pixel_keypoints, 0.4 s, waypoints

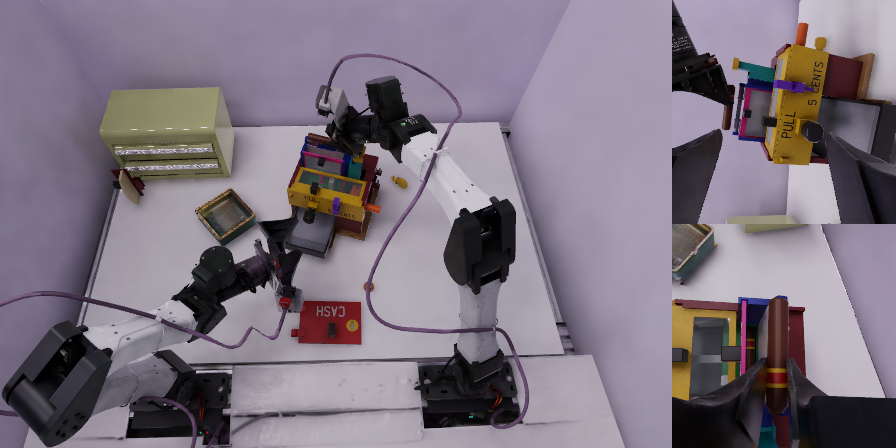R -11 -192 952, -79 -10 61, 29 -93 23, 16. L -83 32 873, 86 -37 34, 5 74 67, 86. Camera 958, 1 -51 -86

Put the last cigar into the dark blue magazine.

R537377500491386499494375496 L408557500464550502458493497
